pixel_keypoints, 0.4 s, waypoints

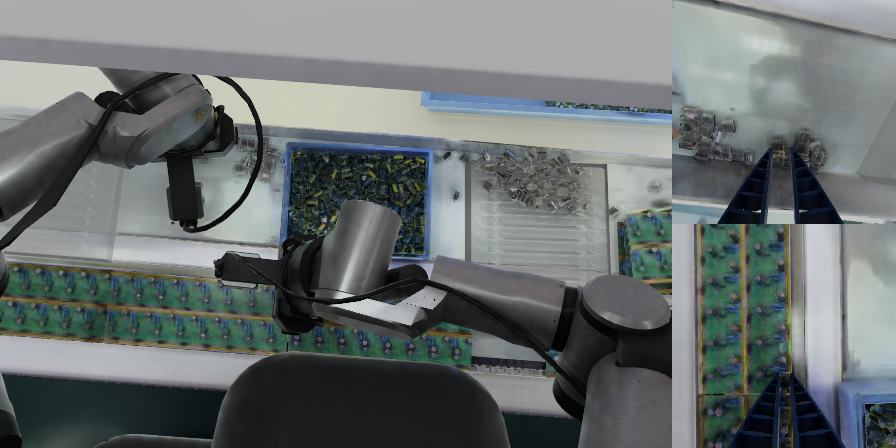R -70 86 1127, -35 16 92, 8 -98 20, 9. L -188 -98 1138, 0 20 98, -99 11 -2, 17. Camera 1127, 0 -20 -98

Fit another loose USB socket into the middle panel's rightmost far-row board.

R479584501448609501449586500 L349350509353393508376390508
